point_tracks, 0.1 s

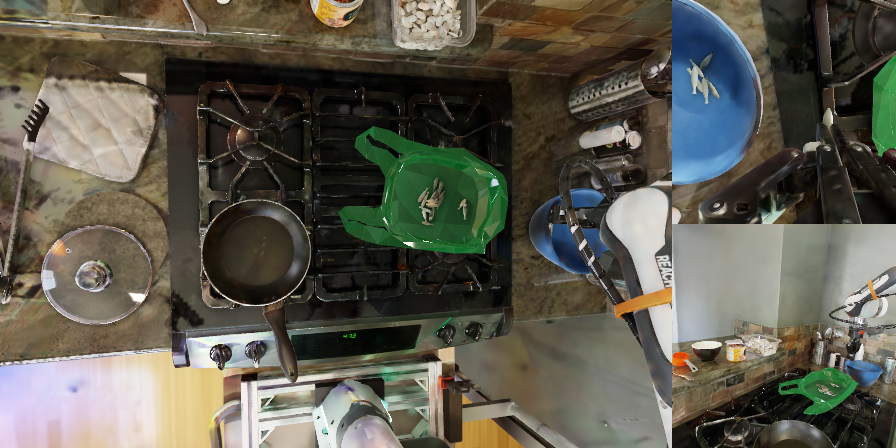R 434 -11 700, -20 -1 98, -97 -15 -20, 4. Camera 770, 21 1 -98
0: (613.4, 218.0, 0.583)
1: (559.7, 219.1, 0.703)
2: (549.5, 217.3, 0.698)

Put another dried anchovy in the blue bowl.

0: (635.9, 222.5, 0.596)
1: (578.2, 223.1, 0.716)
2: (570.0, 221.1, 0.711)
